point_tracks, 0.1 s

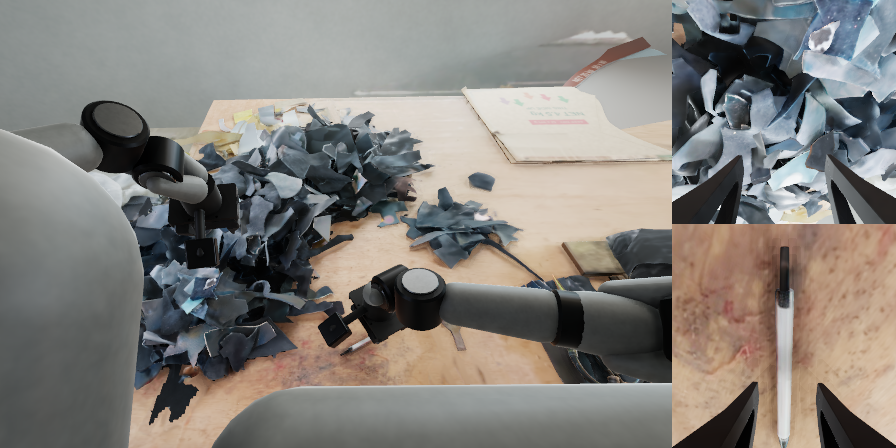R 75 208 643, 1 70 71, -49 -62 61, 35. L -215 10 598, -7 48 87, -98 11 -15, 52. Base. Camera 628, 0 -70 -72
0: (379.9, 297.8, 0.557)
1: (382.7, 343.2, 0.626)
2: (367.0, 320.0, 0.660)
10: (197.7, 191.7, 0.494)
11: (196.2, 231.9, 0.593)
12: (237.4, 227.2, 0.604)
base: (0.000, 0.000, 0.000)

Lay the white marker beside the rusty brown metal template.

0: (379.4, 298.9, 0.560)
1: (382.4, 344.3, 0.629)
2: (366.4, 320.6, 0.663)
10: (197.6, 191.5, 0.494)
11: (195.6, 231.8, 0.593)
12: (237.8, 227.0, 0.604)
